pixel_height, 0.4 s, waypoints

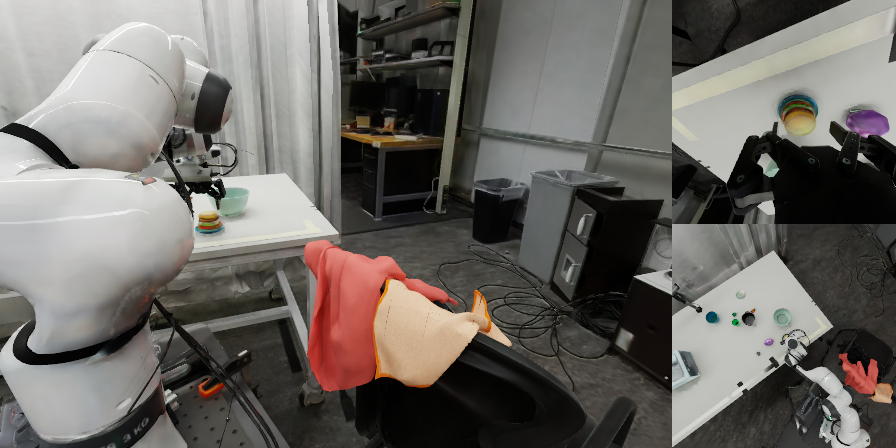R -435 368 1076, -1 98 21, -100 0 -3, 88. Camera 456, 0 36 93, 100 0 0

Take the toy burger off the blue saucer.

R210223028501499500500
